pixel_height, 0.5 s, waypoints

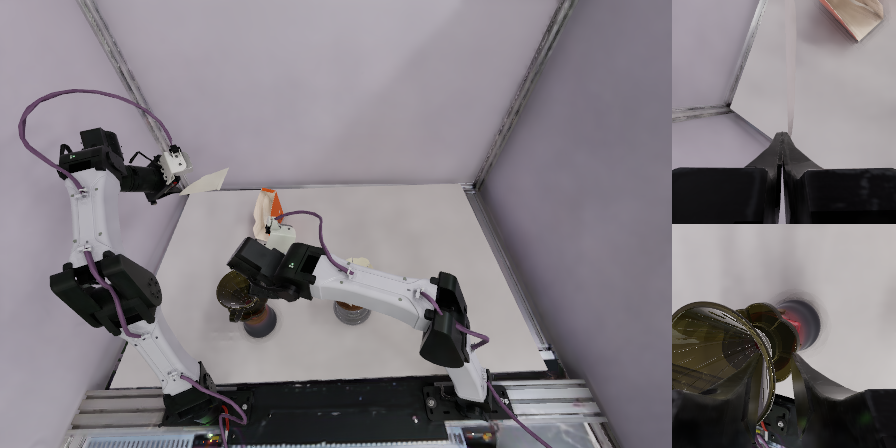R -177 613 332, -38 74 56, 91 39 10, 25. L -421 520 569, 42 64 65, 43 49 -76, 0. Camera 808, -1 76 65, 100 1 0

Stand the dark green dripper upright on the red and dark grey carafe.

R260285200500500504501 L179189288500500500500
